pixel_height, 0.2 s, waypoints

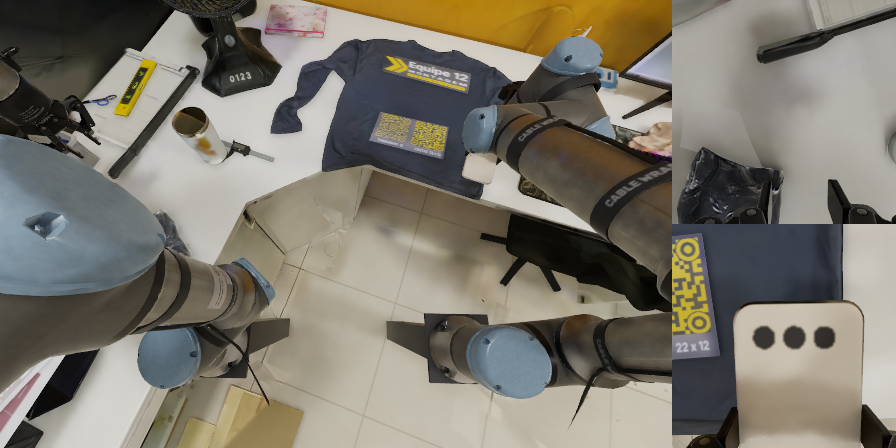R 394 658 409, 0 100 0, 93 0 -36, 79. L -561 520 354, 0 100 0, 66 0 75, 42. Camera 759, -1 95 31, 100 1 0

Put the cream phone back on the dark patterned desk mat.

R519159086500500500460 L086146239500500500501
